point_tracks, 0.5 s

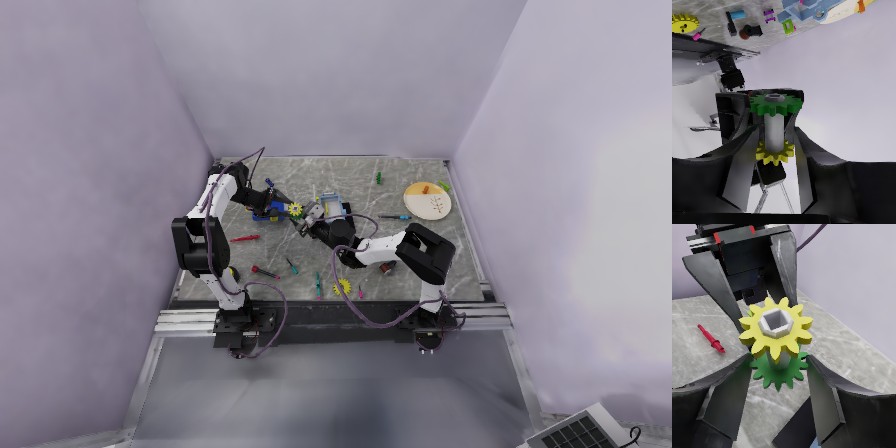R -129 -34 881, -79 -58 22, 61 -76 19, 54. L -153 -48 863, 80 30 52, 22 -95 21, 36. Camera 937, 2 -53 -85
0: (325.3, 234.7, 0.855)
1: (290.4, 222.2, 0.874)
2: (304.6, 205.6, 0.888)
10: (254.4, 196.5, 0.800)
11: (291.6, 201.4, 0.869)
12: (287.2, 217.5, 0.857)

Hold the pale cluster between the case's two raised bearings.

0: (325.3, 234.7, 0.855)
1: (294.4, 217.6, 0.878)
2: (300.7, 210.1, 0.884)
10: (259.1, 199.2, 0.798)
11: (296.0, 203.6, 0.867)
12: (291.8, 219.7, 0.856)
